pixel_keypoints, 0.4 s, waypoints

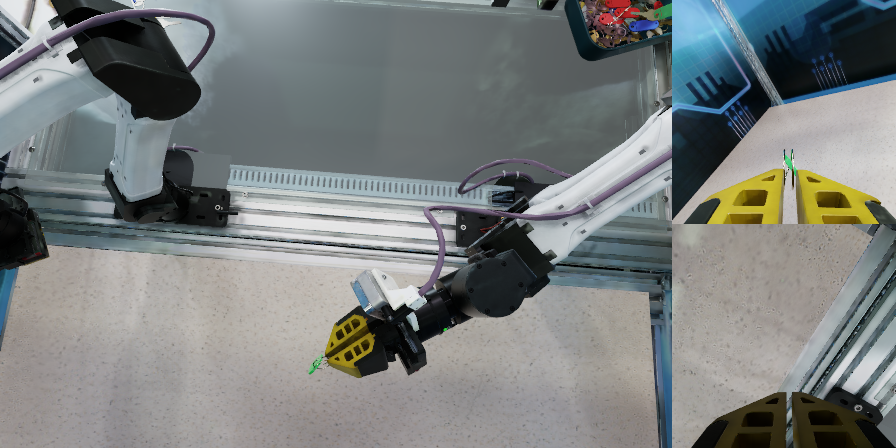R -432 33 626, -10 32 94, -41 -88 26, 0. L 0 152 492, -90 42 -8, -38 -69 62, 5. Camera 752, 0 -20 -98

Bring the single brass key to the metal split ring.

R165336549223398549229381546 L589626510498693493506716526
